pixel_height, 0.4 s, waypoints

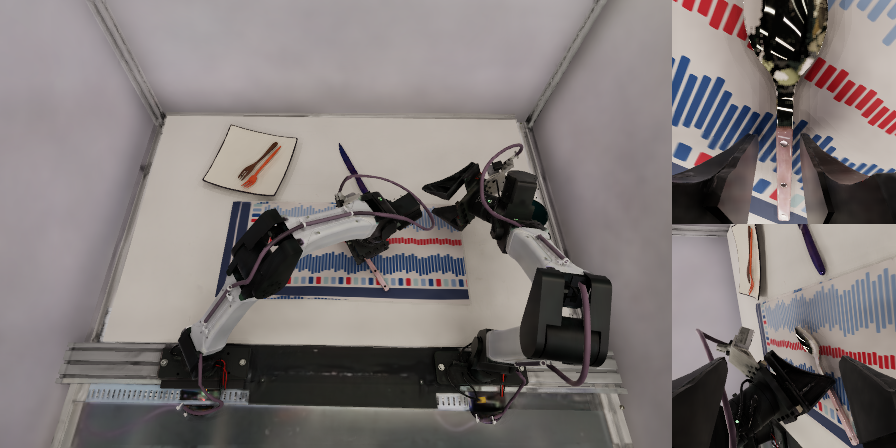R 227 792 517, -60 39 70, 42 90 -14, 85. L 66 921 432, -19 94 28, 87 3 50, 31. Camera 942, 0 87 49, 100 0 0

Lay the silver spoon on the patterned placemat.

R435199149500500500500 L365255018501500499499
